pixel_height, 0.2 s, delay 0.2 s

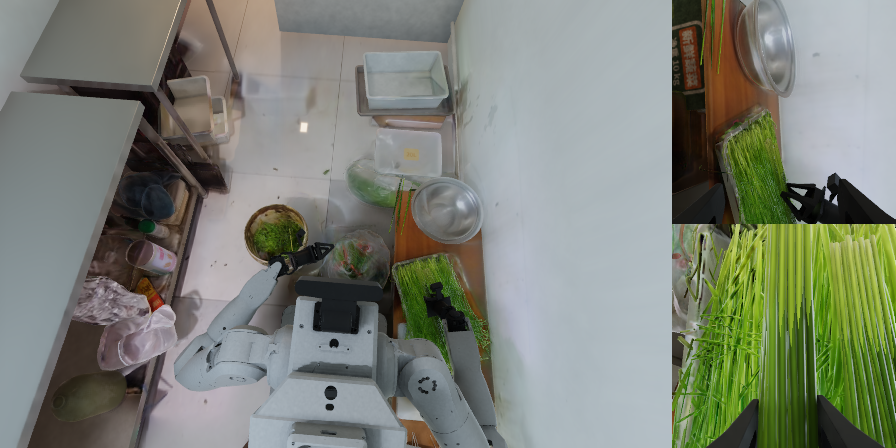R 409 1362 157, -18 83 52, 96 5 26, 29. L -13 1202 327, 87 28 40, 34 -94 -9, 59. Camera 1490, 1 94 34, 100 -1 0

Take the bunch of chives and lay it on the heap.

R429300106501498496494 L329248289500500500501
